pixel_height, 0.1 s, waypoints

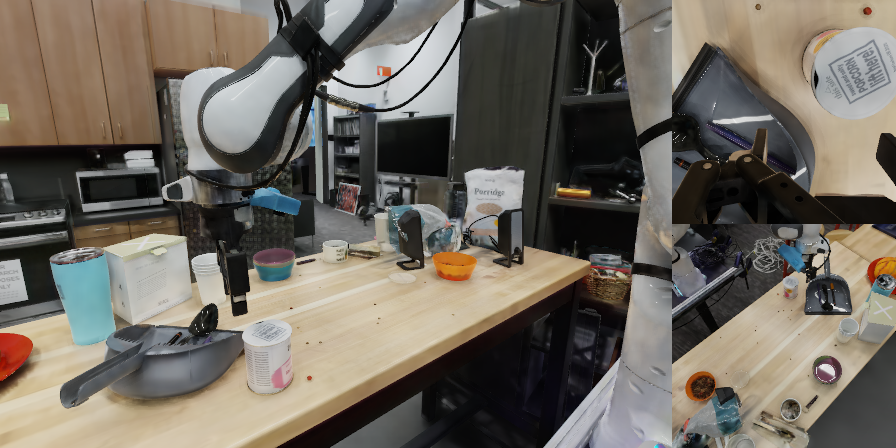R -166 252 508, 2 100 0, 43 -1 -90, 82. Camera 385, -1 24 97, 100 2 0

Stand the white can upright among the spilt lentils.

R258308129500520502506
